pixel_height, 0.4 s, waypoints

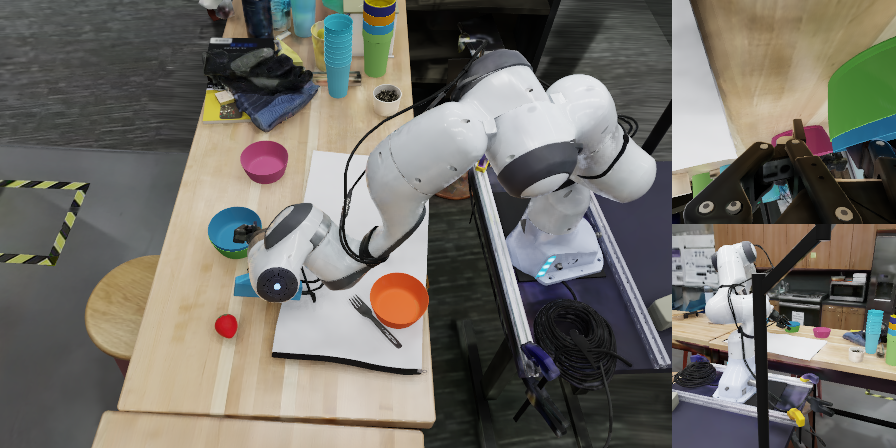R -162 967 725, -19 59 79, -97 -25 -5, 38. Camera 1012, 0 80 61, 100 0 0

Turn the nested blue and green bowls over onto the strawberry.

R259227050505499504500
